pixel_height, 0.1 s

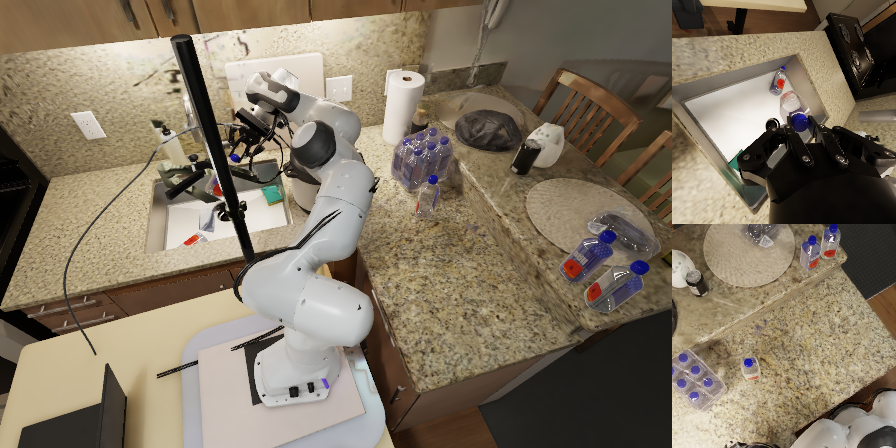R -358 762 964, -61 72 -33, -80 -54 28, 32. Camera 827, 0 76 65, 100 0 0

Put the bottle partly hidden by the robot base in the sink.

R238162038500501496468
